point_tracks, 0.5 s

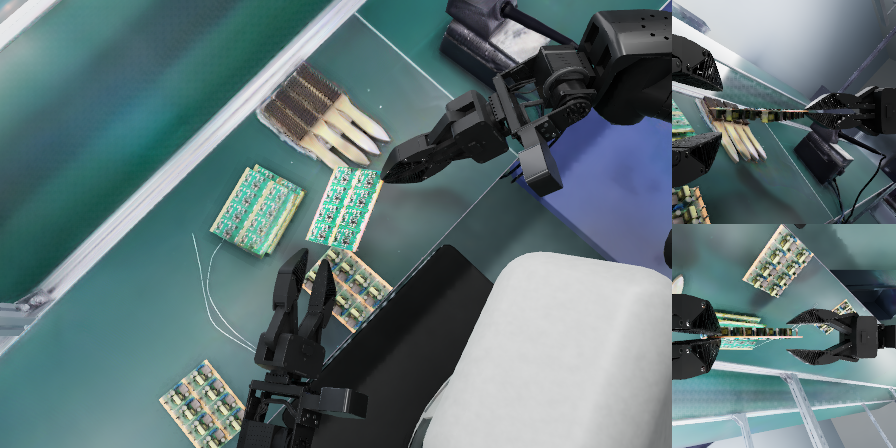R 73 -68 864, -79 41 46, -61 -39 -69, 2. L -32 52 889, 22 -92 34, 59 40 70, 41. Camera 1030, 0 -16 -99
0: (464.7, 134.3, 0.809)
1: (393.0, 178.8, 0.872)
2: (384.3, 171.8, 0.857)
10: (293.7, 342.6, 0.849)
11: (326.8, 268.0, 0.910)
12: (300.2, 252.6, 0.868)

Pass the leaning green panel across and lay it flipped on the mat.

0: (464.8, 134.4, 0.809)
1: (392.6, 178.5, 0.871)
2: (384.8, 172.1, 0.858)
10: (301.7, 325.8, 0.861)
11: (331.7, 251.6, 0.919)
12: (309.3, 238.3, 0.881)
